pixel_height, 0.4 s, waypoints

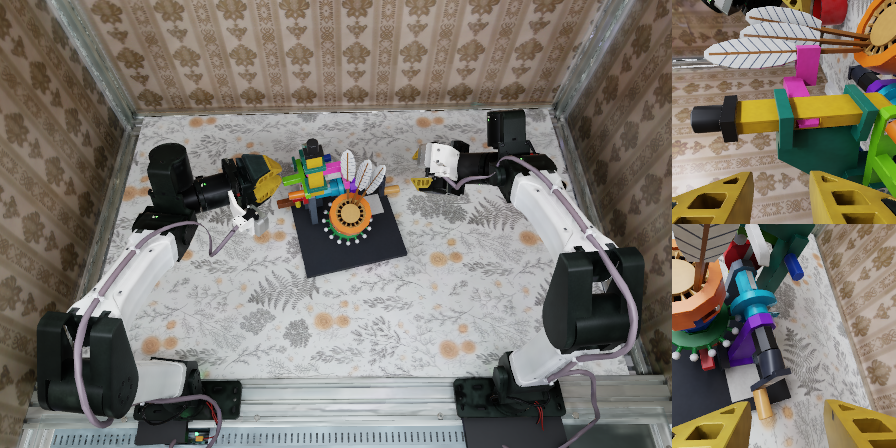R 141 745 550, -80 48 36, 11 -49 87, 36. L -125 687 499, 90 15 42, -14 99 -6, 26. Camera 965, -2 87 50, 100 2 0

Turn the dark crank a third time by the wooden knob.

R423184119561472494501 L275174278500500500499
